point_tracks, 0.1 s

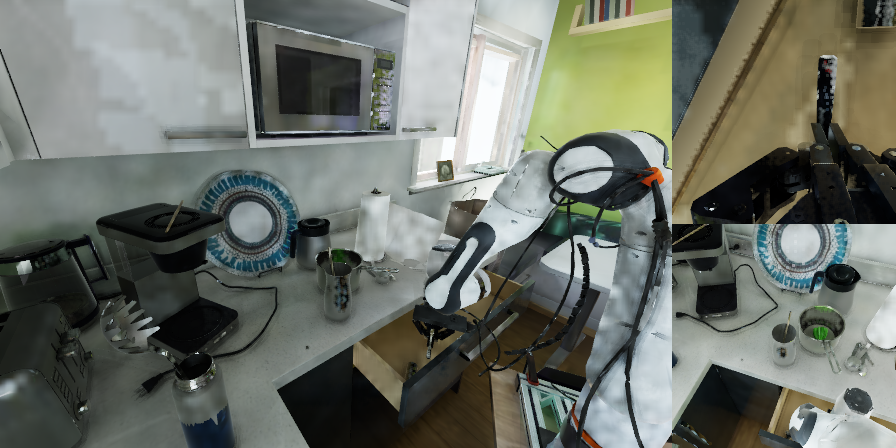R 311 390 884, 0 94 33, -92 -14 38, 8. Camera 565, 1 -93 -36
0: (435.1, 312.1, 0.844)
1: (435.0, 343.8, 0.879)
2: (426.0, 341.2, 0.890)

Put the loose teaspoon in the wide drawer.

0: (434.2, 316.7, 0.854)
1: (432.4, 347.0, 0.892)
2: (426.1, 345.1, 0.900)
